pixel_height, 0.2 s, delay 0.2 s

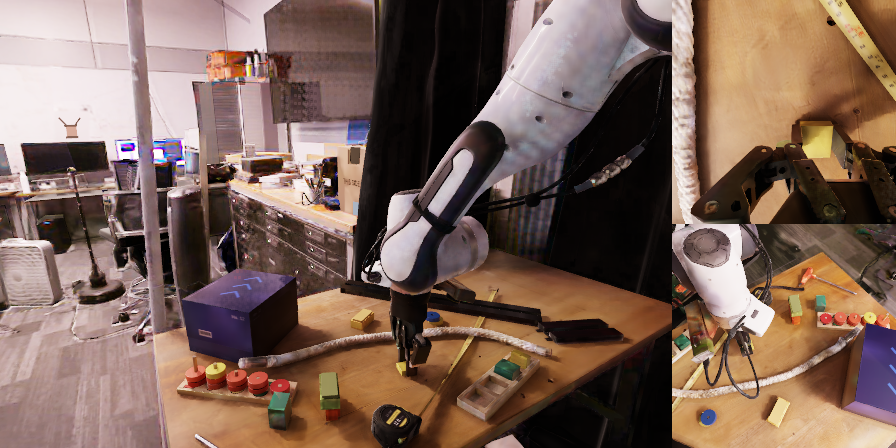R 128 455 642, 0 100 0, 24 0 -97, 27. Camera 469, -1 25 97, 100 2 0

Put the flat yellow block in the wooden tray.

R416332093500493500486
